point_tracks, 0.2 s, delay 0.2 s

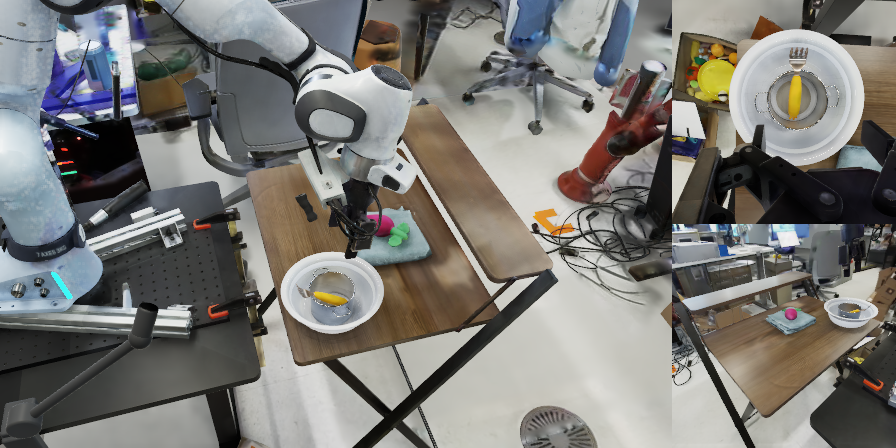R 10 34 1109, -23 76 61, -34 -65 68, 86. Camera 984, 0 -73 -68
0: (356.9, 191.6, 1.036)
1: (351.3, 261.3, 1.073)
2: (331.8, 223.8, 1.145)

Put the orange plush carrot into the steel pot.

0: (358.3, 191.5, 1.036)
1: (352.5, 261.3, 1.073)
2: (332.9, 223.7, 1.146)
